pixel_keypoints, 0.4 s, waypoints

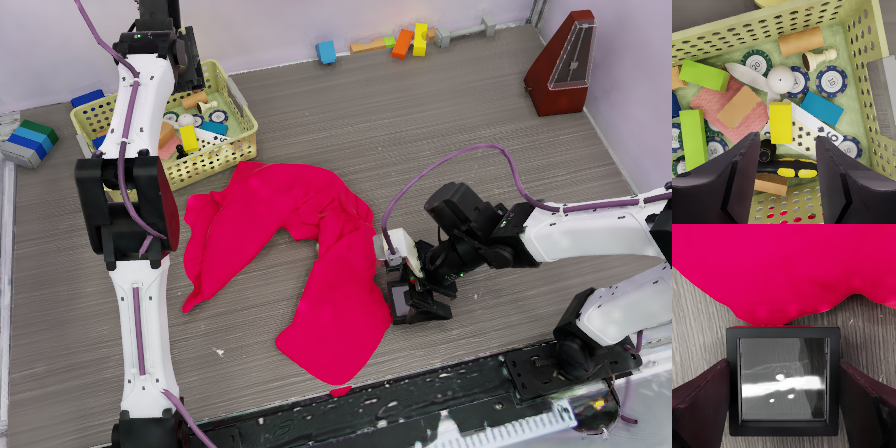R 113 118 1005, -69 47 55, -13 -83 54, 68. L -273 -240 1092, -16 -18 97, 97 -21 12, 41. Camera 943, 0 -53 -84

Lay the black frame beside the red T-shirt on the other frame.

R658528467592596483593531478 L338290500362289500325300500
